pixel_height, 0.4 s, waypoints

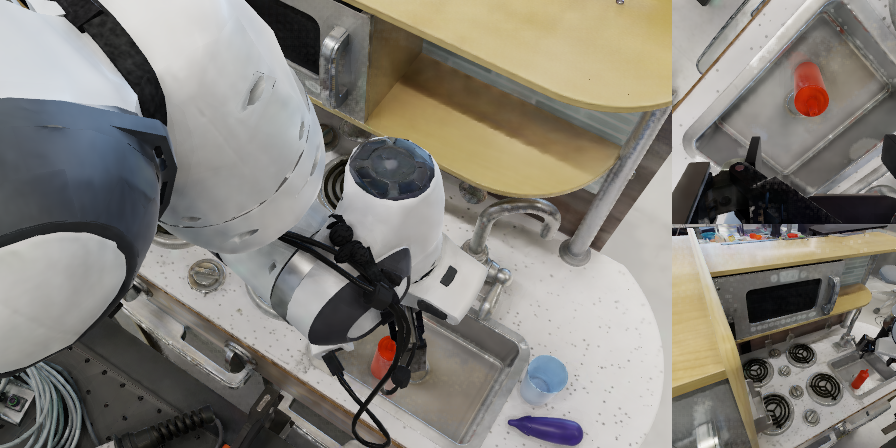R 74 817 342, 7 100 1, -20 0 98, 87. Camera 911, 0 86 51, 100 0 0

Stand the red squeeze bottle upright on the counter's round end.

R396332075500500500493
